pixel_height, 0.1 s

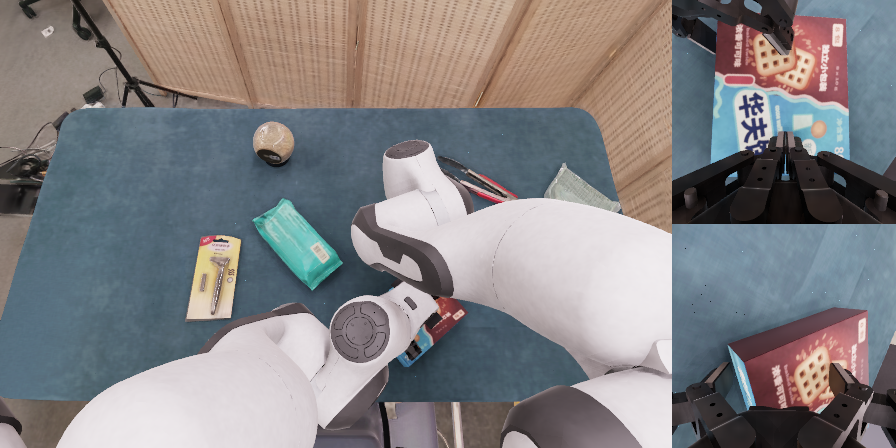R 184 798 173, 22 86 -46, 38 -51 -78, 85. L 125 767 77, 29 95 11, 61 -10 -78, 1. Camera 837, 0 93 36, 100 0 0

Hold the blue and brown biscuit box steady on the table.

R421282038500500500500 L399327070500500500499
